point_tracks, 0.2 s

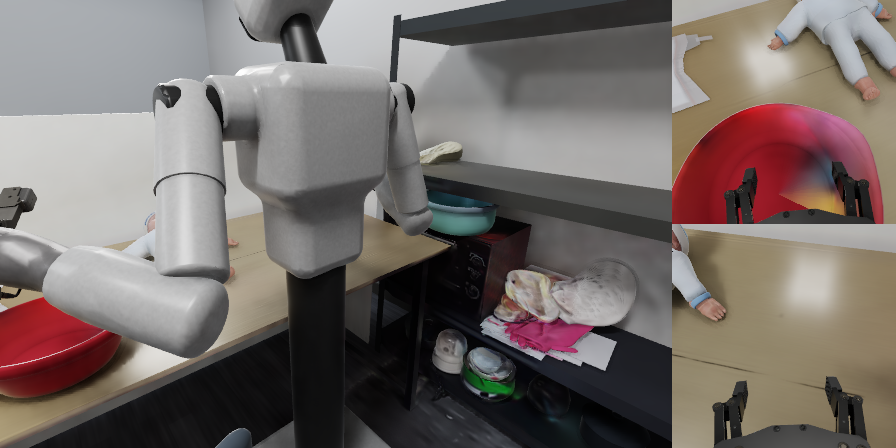R -105 -121 1307, -68 41 60, 56 -24 80, 72. L -553 100 694, -27 27 92, 94 -12 31, 72. Camera 535, 0 -94 -33
0: (329.2, 174.4, 1.235)
1: (298.9, 192.9, 1.270)
2: (314.7, 188.7, 1.344)
10: (15.7, 265.6, 0.583)
11: (77.8, 272.0, 0.709)
12: (20.8, 279.6, 0.680)

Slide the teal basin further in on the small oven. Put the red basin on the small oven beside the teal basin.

0: (331.7, 174.9, 1.232)
1: (305.1, 192.4, 1.286)
2: (314.0, 189.7, 1.327)
10: (15.6, 266.2, 0.582)
11: (77.6, 274.1, 0.706)
12: (20.3, 280.2, 0.678)
